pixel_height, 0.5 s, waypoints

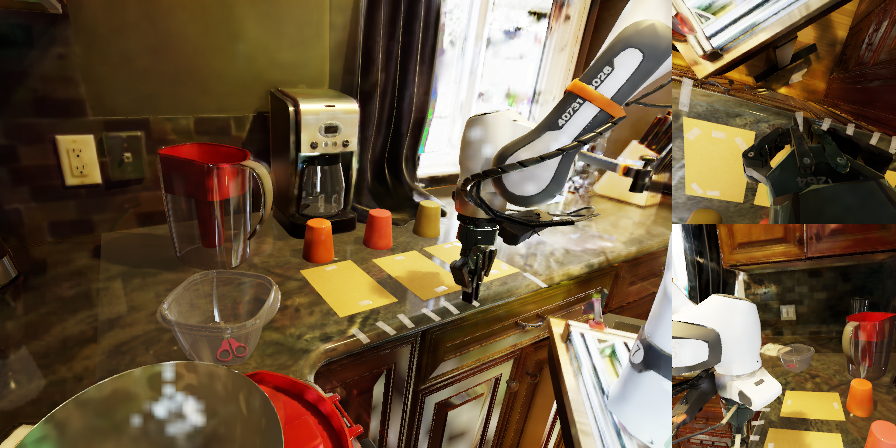R 279 401 646, 6 100 -6, -74 0 -67, 13. Camera 416, 1 37 93, 100 -4 0

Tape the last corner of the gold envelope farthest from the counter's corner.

R460260049500540499487
